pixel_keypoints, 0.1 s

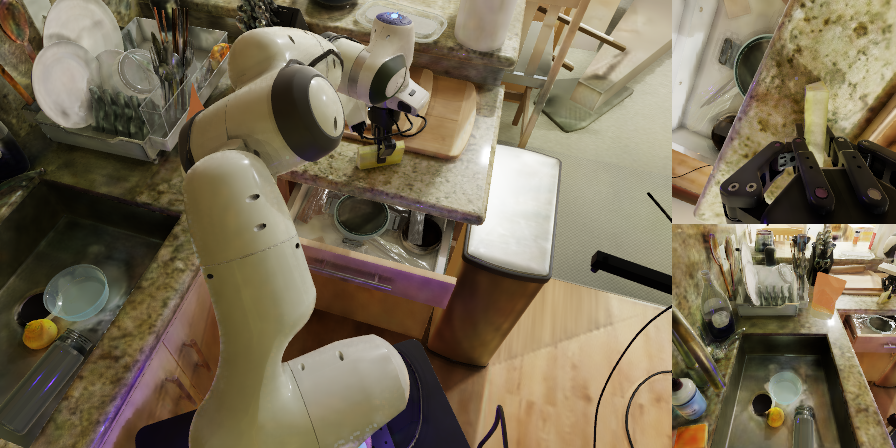R 107 -168 1148, 0 63 78, -20 -76 61, 25. Camera 1003, 1 -61 -80

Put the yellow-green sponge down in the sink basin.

R549341506546403514543395500
